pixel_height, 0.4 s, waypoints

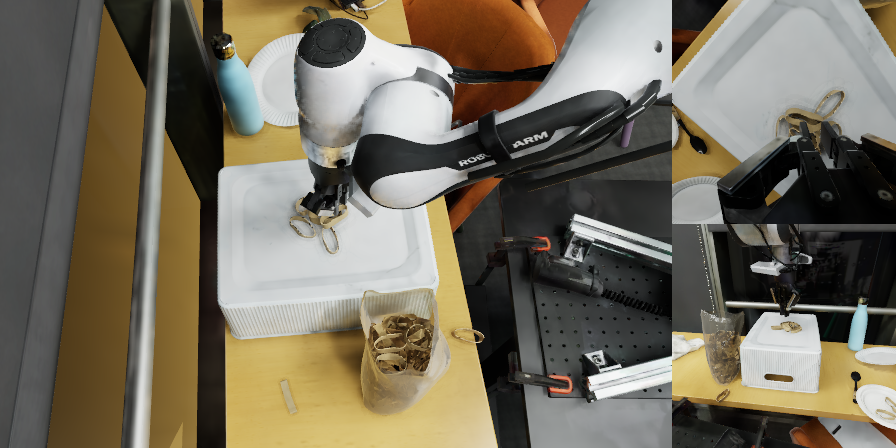R -6 754 409, 0 100 0, -58 0 -81, 19. Camera 985, -1 90 44, 100 1 0

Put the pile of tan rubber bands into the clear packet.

R335217174500507500557
